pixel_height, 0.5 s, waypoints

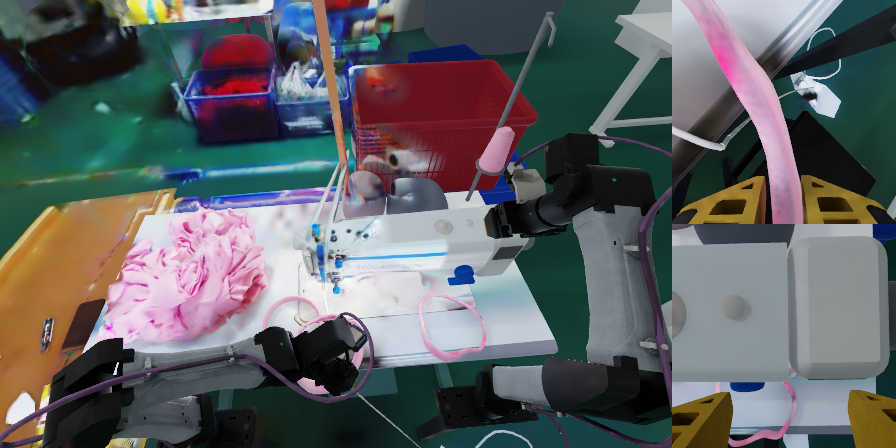R 337 507 392, -3 89 46, 100 0 8, 55. L 5 736 167, 50 86 6, 69 -36 -63, 13. Camera 907, -2 78 62, 100 3 0

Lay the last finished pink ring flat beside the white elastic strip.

R508226399500500500501 L385358159499511482487
